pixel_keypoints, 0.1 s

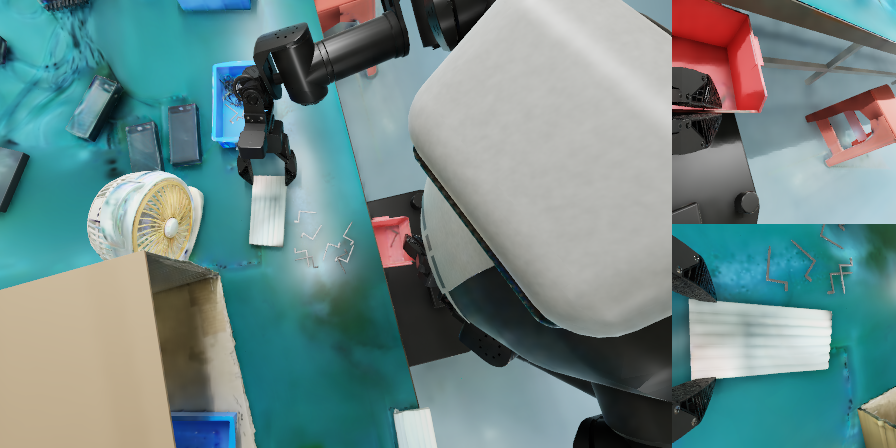R -158 -95 899, -4 66 75, -100 -3 -3, 73. L 186 34 968, -35 -52 78, 92 -3 40, 3. Camera 872, 0 -20 -98

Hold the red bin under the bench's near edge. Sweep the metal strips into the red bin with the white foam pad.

R428381502448442502419441502 L597558500574516498569516501
